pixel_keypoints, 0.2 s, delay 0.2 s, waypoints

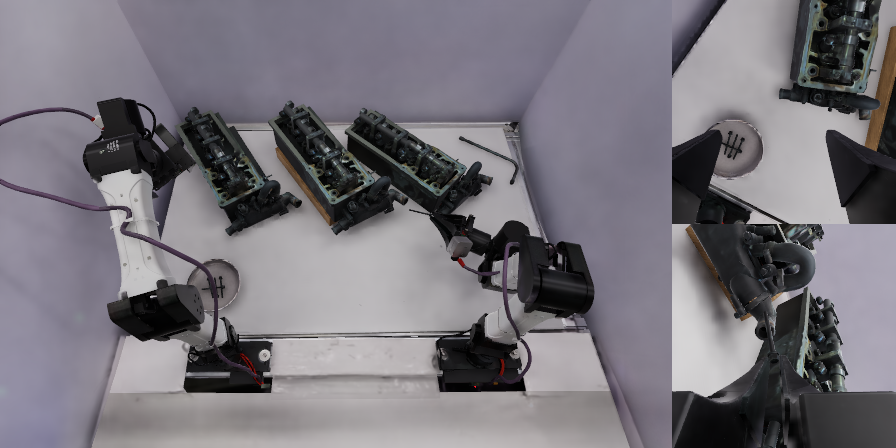R 256 -15 958, -89 -39 24, 23 -83 -50, 10. L -365 -97 807, -26 -8 96, 75 -65 14, 86. Camera 963, -1 -49 -87

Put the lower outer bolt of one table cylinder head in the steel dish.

R623531515577517509579506518 L323430500353411500314456501
